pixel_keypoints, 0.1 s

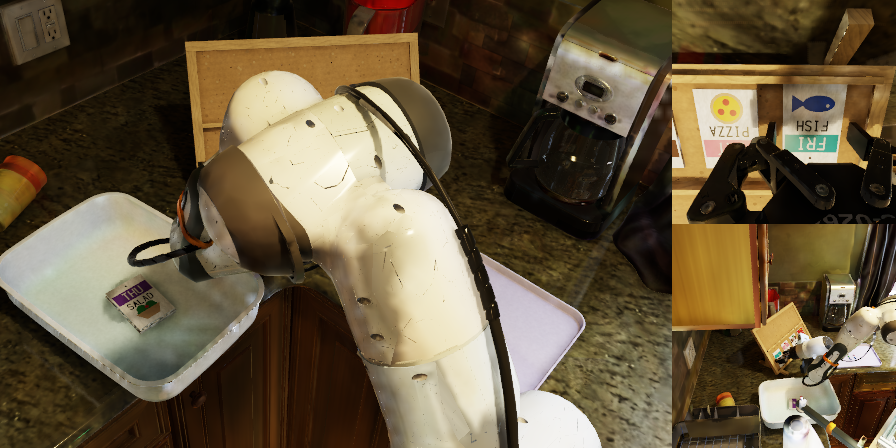R -167 -101 1197, -22 -11 97, -97 10 -21, 75. Camera 837, 8 -73 -68

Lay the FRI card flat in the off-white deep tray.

R411417498431411498378417499
